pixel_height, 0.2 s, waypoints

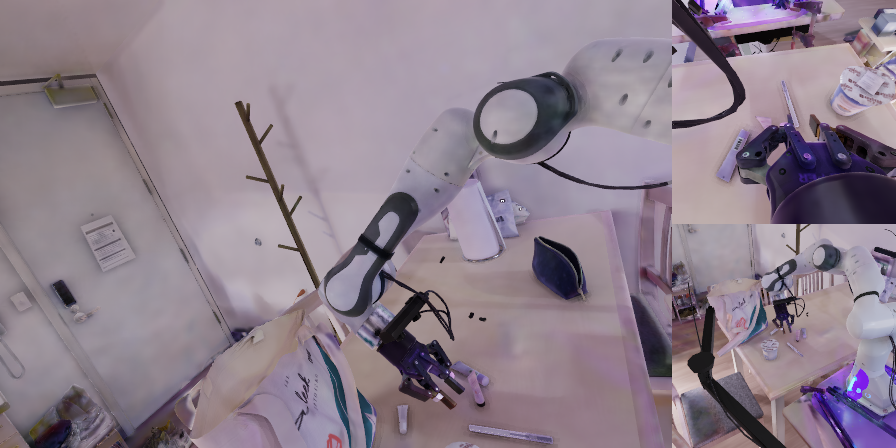R 36 543 565, 51 71 -48, -70 1 -72, 34. Camera 624, -9 23 97, 93 36 0

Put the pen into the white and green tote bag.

R453396077498502500501
